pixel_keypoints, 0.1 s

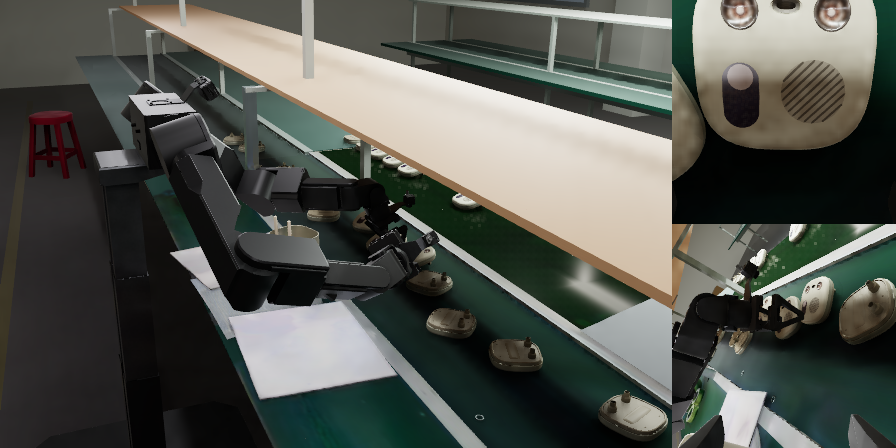R 139 61 1583, 23 -16 96, 53 85 1, 58. L 156 50 1996, 37 81 45, 37 31 -88, 99. Camera 804, 0 -94 -34

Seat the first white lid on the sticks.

R555559500553517500573566500 L542481499568546497547523501
